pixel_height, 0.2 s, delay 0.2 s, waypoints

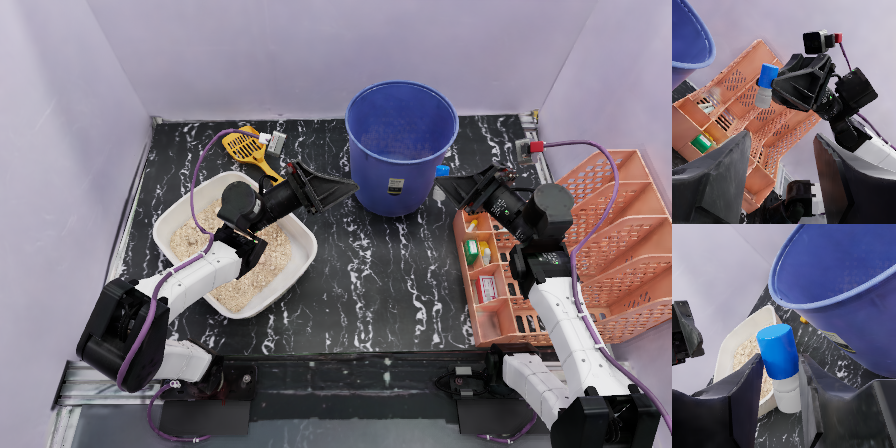R 202 661 489, -60 -1 80, 61 63 47, 26. L 18 640 464, 87 -26 43, 9 -77 -64, 45. Camera 972, -1 86 51, 100 1 0

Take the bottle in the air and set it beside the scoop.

R406166357503453533474 L349184332500500500501
